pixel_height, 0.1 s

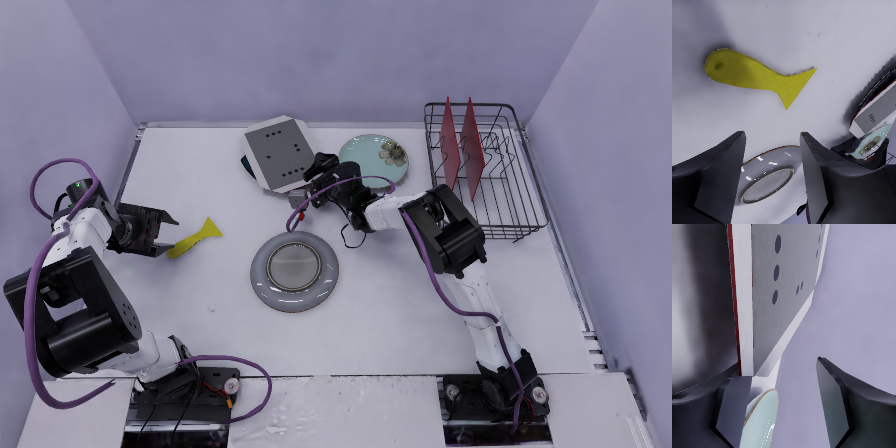R -35 808 675, -63 31 71, -20 -95 23, 50. L -368 765 441, 10 87 48, 17 -49 86, 44. Camera 855, 1 85 52, 100 -1 0

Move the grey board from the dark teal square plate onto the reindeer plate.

R322168038497502497499 L168234090500500500501
